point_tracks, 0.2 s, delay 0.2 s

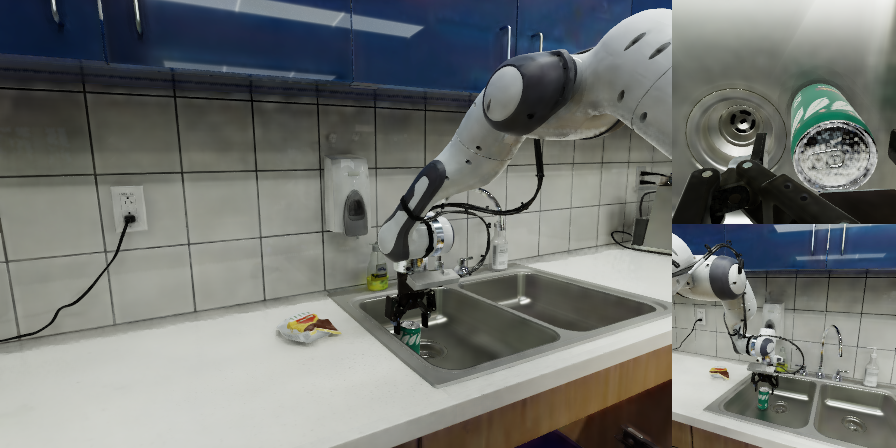R 204 289 910, 4 99 10, -91 8 -41, 88. Camera 373, -3 -99 -13
0: (410.8, 287.4, 0.898)
1: (427.4, 326.7, 0.932)
2: (394.8, 334.8, 0.888)

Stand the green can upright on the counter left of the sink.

0: (409.4, 294.4, 0.904)
1: (424.5, 333.4, 0.940)
2: (391.9, 340.8, 0.896)
